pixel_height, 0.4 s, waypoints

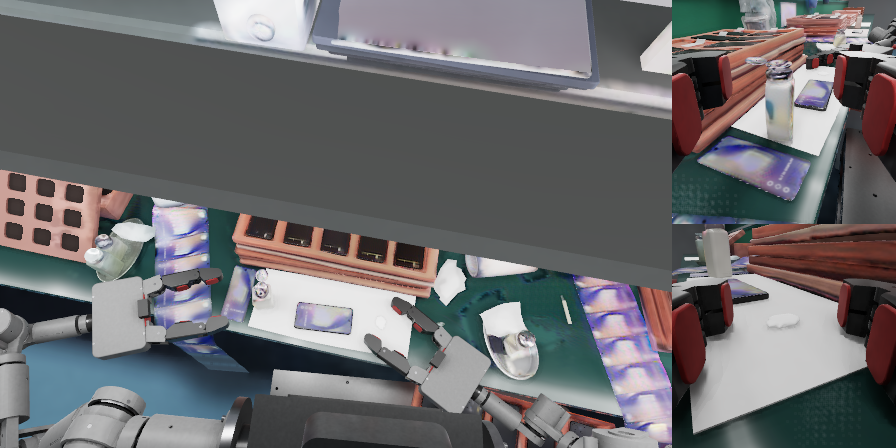R 148 1147 220, -78 5 63, 63 2 78, 106. L -277 1025 253, 96 13 23, 23 6 -97, 106. Camera 1171, 1 91 41, 100 -2 0

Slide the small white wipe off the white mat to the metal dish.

R383321021500500501500 L220299142499501500499
